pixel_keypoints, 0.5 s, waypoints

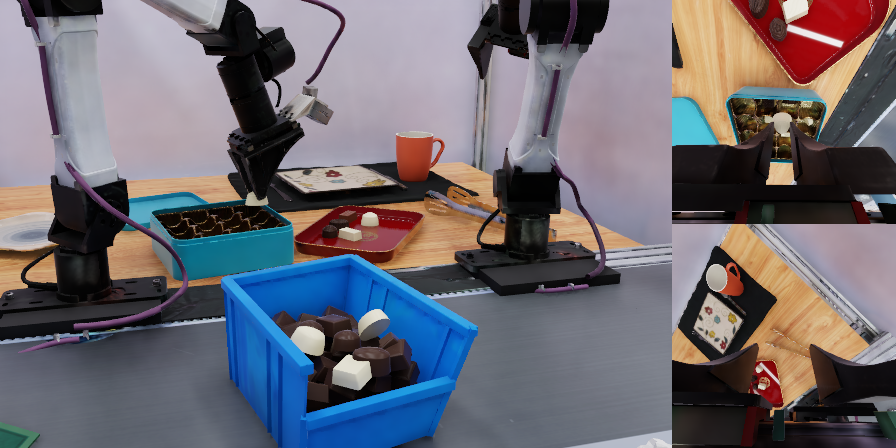R 303 -262 1218, 21 53 82, 83 35 -44, 84. L -117 -56 1068, 30 85 44, 48 26 -84, 25. Camera 354, 0 -96 -29

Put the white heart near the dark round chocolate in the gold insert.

R670200500643268500698289500 L353343495389453495381445491
